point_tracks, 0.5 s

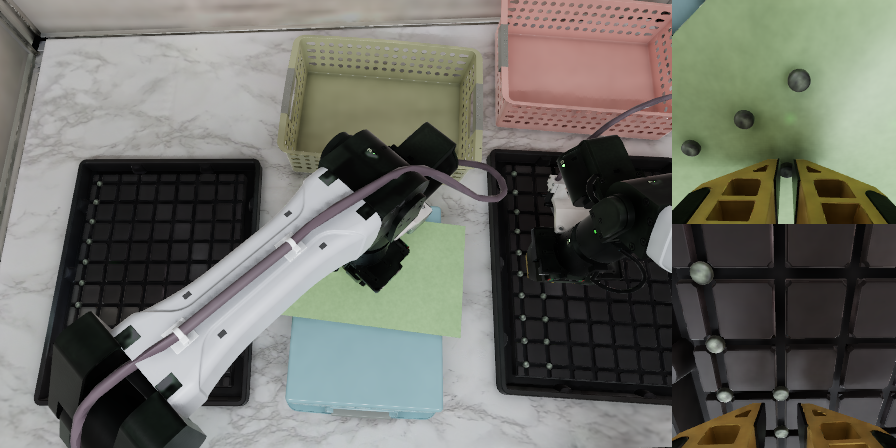R 301 66 663, 1 34 94, 100 3 -2, 18. L 29 50 608, -1 34 94, 71 66 -23, 7. Camera 694, -1 -32 -95
0: (590.1, 245.7, 0.550)
1: (534.3, 269.9, 0.664)
2: (561.2, 270.8, 0.663)
10: (364.8, 233.0, 0.495)
11: (365.9, 269.6, 0.605)
12: (351.0, 255.7, 0.611)

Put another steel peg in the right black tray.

0: (600.0, 223.5, 0.483)
1: (536.3, 256.7, 0.595)
2: (565.0, 252.2, 0.597)
10: (291.8, 228.0, 0.454)
11: (309.1, 263.8, 0.566)
12: (294.6, 253.5, 0.570)
